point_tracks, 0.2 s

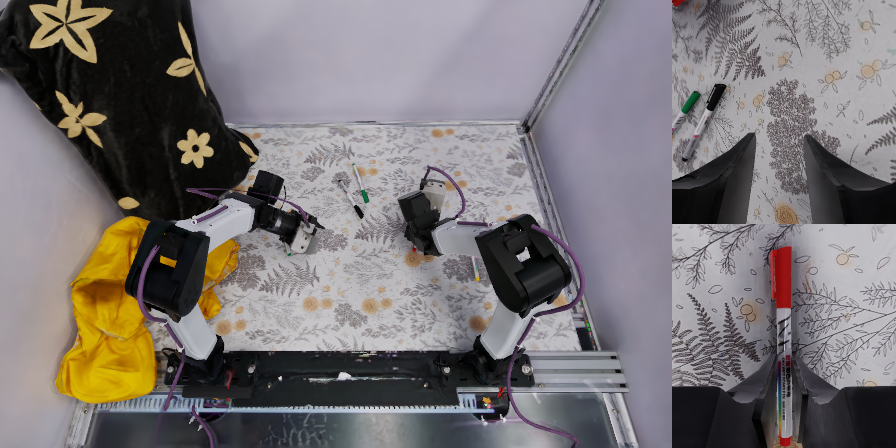R 222 13 1089, 19 -24 95, 97 21 -14, 9. L -45 26 1004, 83 33 45, -39 92 6, 33. Camera 972, -2 -50 -87
0: (418.9, 241.3, 0.974)
1: (413.3, 227.7, 1.091)
2: (424.2, 230.0, 1.087)
10: (274.4, 218.6, 0.950)
11: (313.7, 244.5, 1.006)
12: (322.1, 224.7, 1.003)

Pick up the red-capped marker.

0: (422.4, 232.3, 0.934)
1: (418.0, 219.7, 1.050)
2: (425.8, 221.3, 1.047)
10: (274.4, 218.7, 0.950)
11: (313.6, 244.8, 1.006)
12: (322.2, 224.7, 1.003)
